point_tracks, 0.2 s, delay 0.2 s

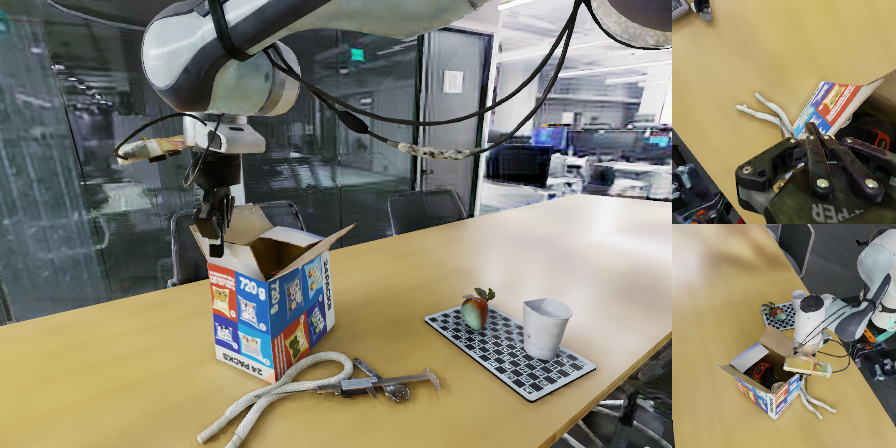R -200 44 559, -12 95 30, 0 -31 95, 0. Camera 489, -2 -96 -29
0: (216.5, 179.1, 0.523)
1: (214.0, 252.4, 0.550)
2: (218.0, 247.9, 0.569)

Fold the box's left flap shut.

0: (254.4, 178.2, 0.579)
1: (250.1, 244.8, 0.606)
2: (253.6, 240.9, 0.625)
